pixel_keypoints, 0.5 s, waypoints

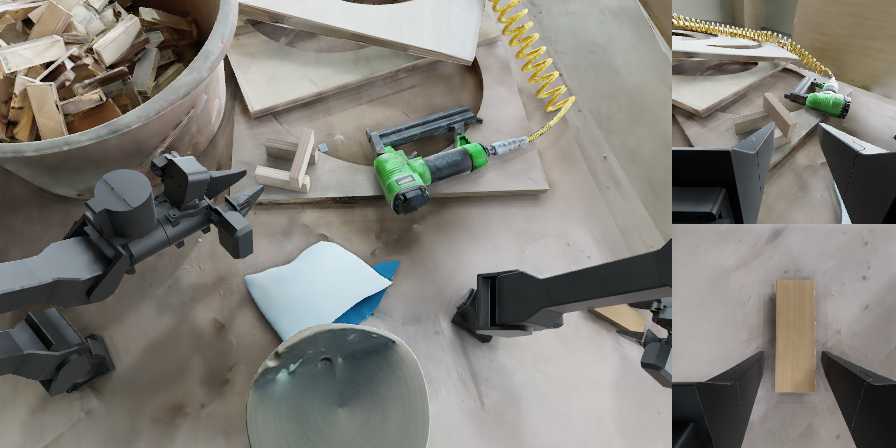R 476 154 698, -36 14 92, 54 -77 33, 51. L -131 -61 642, 71 -47 52, 69 60 -41, 39. Camera 715, 2 -39 -92

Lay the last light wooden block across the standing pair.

R868650506786658511794625498 L340487498425451500403420498
